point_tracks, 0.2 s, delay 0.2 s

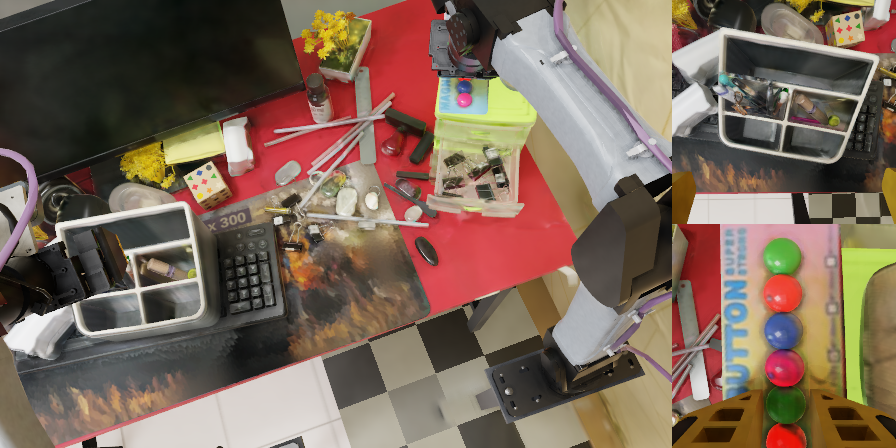R 180 -229 748, 17 -16 97, 98 9 -16, 20. L -304 51 612, -4 -9 100, 94 -35 0, 93. Camera 865, -11 -35 -93
0: (473.0, 43.3, 0.632)
1: (452.2, 57.1, 0.752)
2: (481.8, 58.3, 0.745)
10: (4.4, 292.6, 0.492)
11: (112.3, 251.9, 0.612)
12: (17.9, 286.9, 0.612)

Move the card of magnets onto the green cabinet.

0: (470.4, 43.2, 0.641)
1: (457.6, 54.4, 0.759)
2: (472.3, 55.3, 0.755)
10: (4.4, 292.7, 0.492)
11: (112.3, 251.9, 0.612)
12: (17.9, 286.9, 0.612)
